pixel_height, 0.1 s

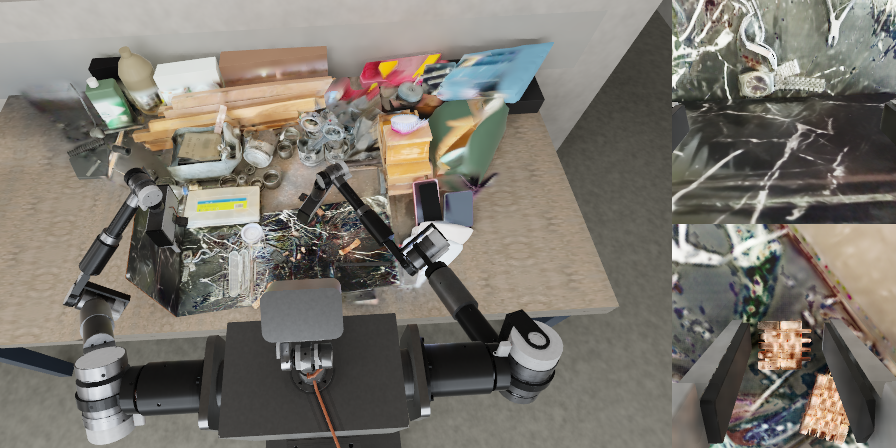R -121 1252 757, -20 96 21, 52 -7 85, 29. L -505 1073 566, -1 100 -2, 10 -2 -100, 82. Camera 1272, -2 87 49, 100 2 0

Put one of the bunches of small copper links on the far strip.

R310210029500500500499 L179236199
